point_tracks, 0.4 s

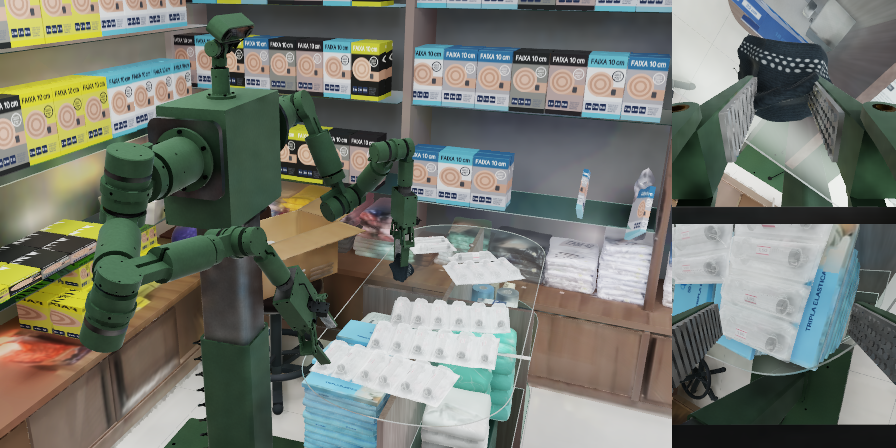R -14 264 1497, 40 67 62, -14 71 -69, 85. L 193 102 2040, -1 91 41, 33 39 -86, 37. Base. Camera 858, 0 -94 -34
0: (305.8, 312.0, 1.423)
1: (333.0, 325.1, 1.533)
2: (325.8, 365.3, 1.461)
10: (402.9, 221.3, 1.991)
11: (405.0, 262.4, 2.015)
12: (397.1, 254.2, 2.064)
base: (0.000, 0.000, 0.000)

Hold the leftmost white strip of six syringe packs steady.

0: (305.7, 311.9, 1.423)
1: (332.9, 325.1, 1.533)
2: (325.8, 365.3, 1.461)
10: (402.8, 217.9, 1.987)
11: (402.9, 257.1, 2.023)
12: (398.7, 252.8, 2.049)
